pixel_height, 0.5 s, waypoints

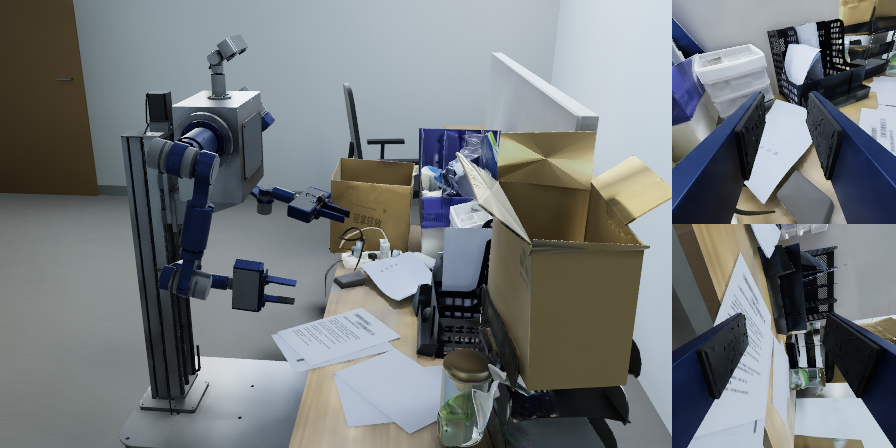R -134 837 1701, 99 12 -6, 11 -98 -18, 58. L 25 699 1991, 89 17 -43, -45 16 -88, 31. Camera 940, 0 34 94, 100 0 0

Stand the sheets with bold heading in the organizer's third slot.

R299316024500500500501 L343216240500500499499
